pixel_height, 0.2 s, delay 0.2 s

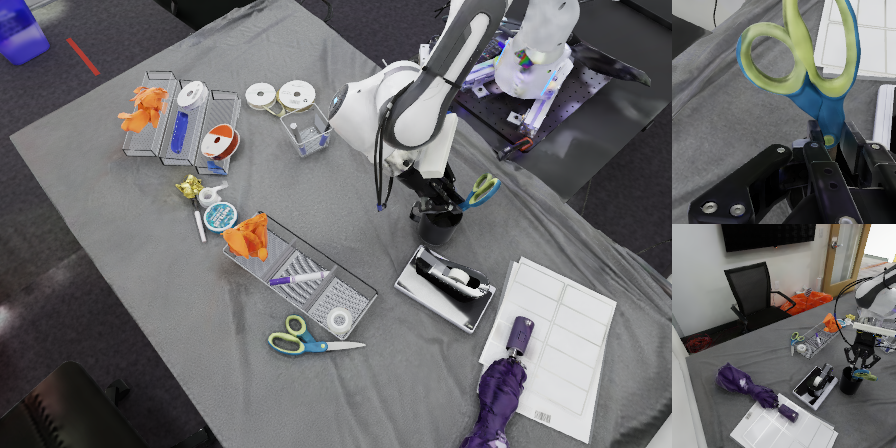R 250 814 460, 73 64 -24, -33 3 -94, 21. Camera 950, 0 89 45, 100 0 0

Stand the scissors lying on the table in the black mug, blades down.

R454207128497499501479
